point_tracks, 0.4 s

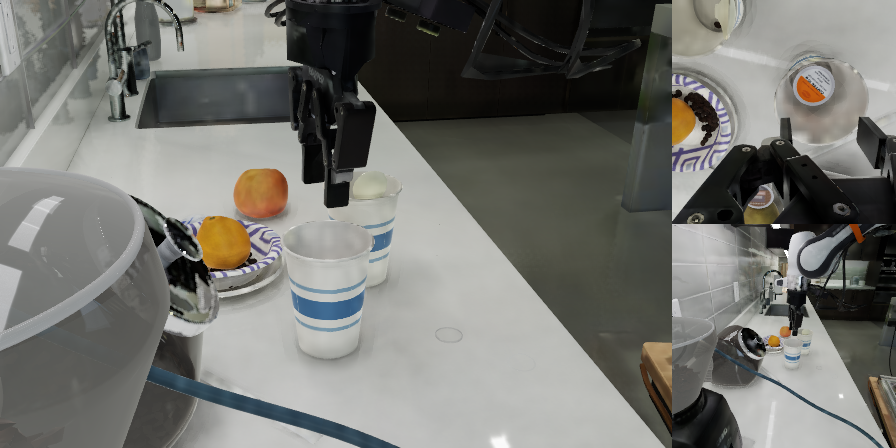R -11 -36 675, -5 90 42, 38 41 -83, 54. Camera 413, 0 -91 -41
0: (330.1, 52.6, 0.624)
1: (310.1, 170.3, 0.706)
2: (339.8, 199.9, 0.644)

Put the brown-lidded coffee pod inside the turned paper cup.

0: (332.9, 44.9, 0.621)
1: (313.0, 166.2, 0.700)
2: (344.6, 193.4, 0.638)
